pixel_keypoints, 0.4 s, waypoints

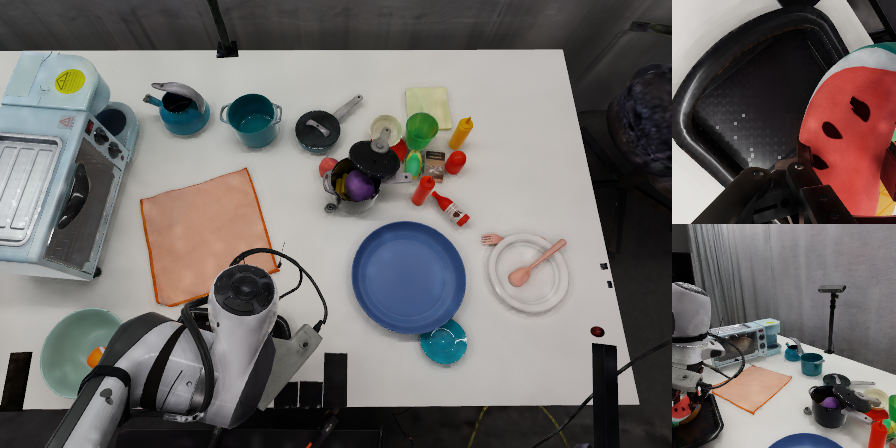R -177 249 732, -21 52 83, -61 59 -52, 43. Camera 882, 0 -32 -95

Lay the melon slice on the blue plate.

R494616522483639506474647538
